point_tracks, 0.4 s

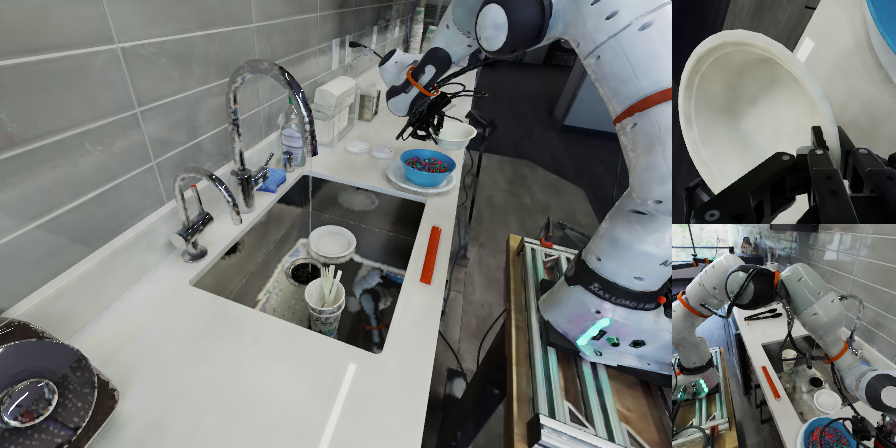R 353 -297 1144, 60 53 60, -77 60 24, 12. Camera 685, 6 -80 -60
0: (421.2, 114.6, 1.072)
1: (440.1, 136.6, 1.140)
2: (432.6, 142.5, 1.148)

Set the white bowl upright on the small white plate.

0: (420.6, 114.8, 1.075)
1: (439.9, 136.6, 1.142)
2: (432.6, 142.5, 1.149)
